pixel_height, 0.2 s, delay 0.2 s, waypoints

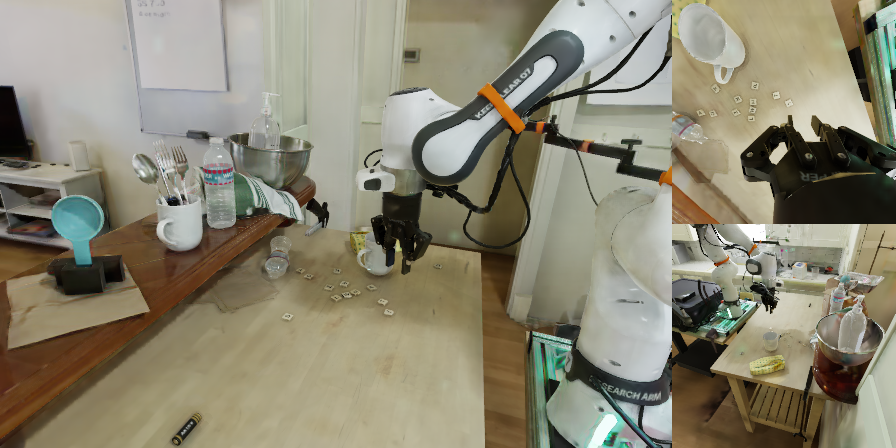R 143 382 749, 4 100 6, 67 1 -74, 39. Camera 517, 1 37 93, 100 -4 0

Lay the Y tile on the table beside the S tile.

R390296048492452503501
